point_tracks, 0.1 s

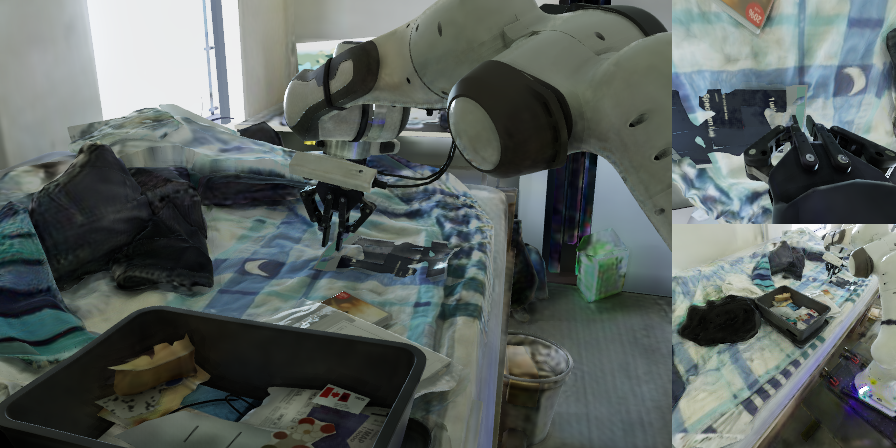R -6 29 1134, -14 90 42, -94 -25 24, 20. Camera 521, 0 -93 -36
0: (342.0, 177.4, 1.084)
1: (343.0, 243.6, 1.129)
2: (321.9, 237.8, 1.139)

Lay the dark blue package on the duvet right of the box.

0: (340.0, 176.0, 1.084)
1: (344.1, 243.9, 1.126)
2: (313.8, 234.3, 1.141)
